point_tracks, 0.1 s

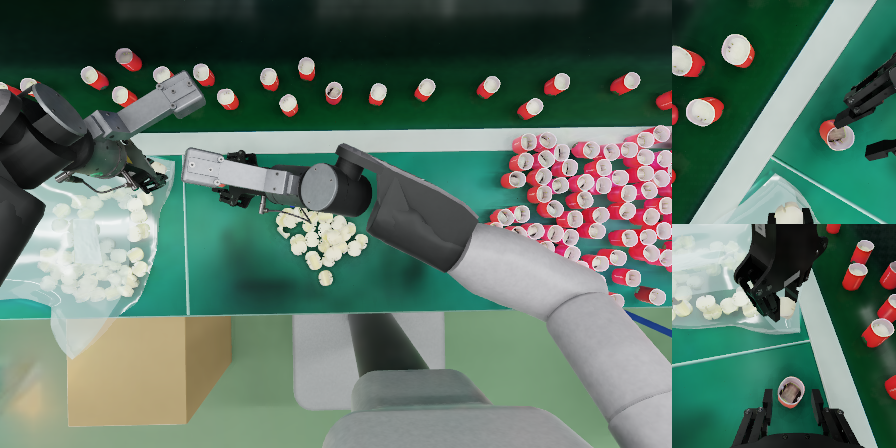R -191 -79 666, -74 -14 66, 19 -98 0, 37. L -301 -89 654, -1 0 100, 58 81 1, 25. Camera 731, 1 0 -100
0: (267.2, 182.5, 0.587)
1: (219.6, 193.9, 0.666)
2: (226.2, 160.6, 0.667)
10: (114.5, 158.2, 0.534)
11: (162.1, 181.5, 0.654)
12: (146.1, 159.4, 0.654)

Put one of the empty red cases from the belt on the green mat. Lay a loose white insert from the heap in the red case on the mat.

0: (294.0, 167.9, 0.572)
1: (240.8, 182.3, 0.651)
2: (250.6, 141.2, 0.651)
10: (115.4, 160.2, 0.534)
11: (162.1, 179.3, 0.654)
12: (150.0, 162.4, 0.654)
